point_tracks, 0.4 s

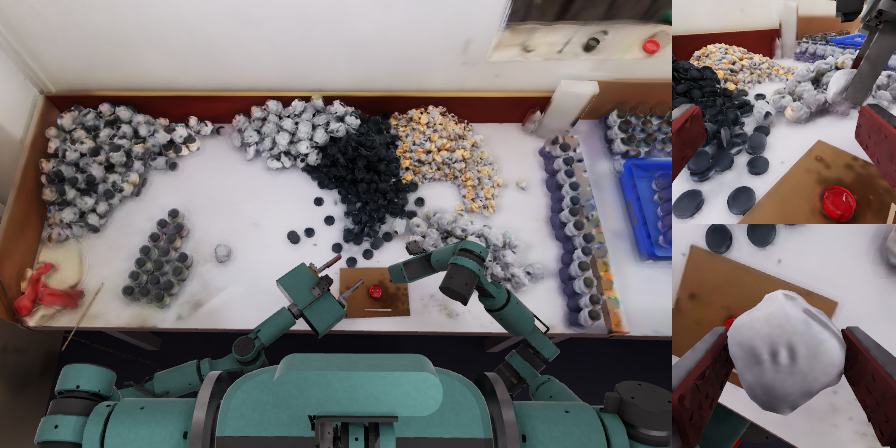R 163 104 1106, -29 19 94, 90 -28 34, 45. L 26 108 1081, 77 -54 35, 64 70 -32, 68. Camera 1166, -1 -40 -92
0: (430.8, 262.6, 0.994)
1: (394.1, 273.1, 1.095)
2: (417.8, 264.5, 1.117)
10: (305.8, 303.0, 1.039)
11: (360.1, 285.9, 1.067)
12: (335.1, 257.4, 1.095)

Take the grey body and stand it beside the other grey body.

0: (389.1, 246.1, 0.991)
1: (366.2, 260.6, 1.098)
2: (372.6, 256.0, 1.106)
10: (305.8, 303.0, 1.040)
11: (360.1, 285.9, 1.067)
12: (335.2, 257.5, 1.095)
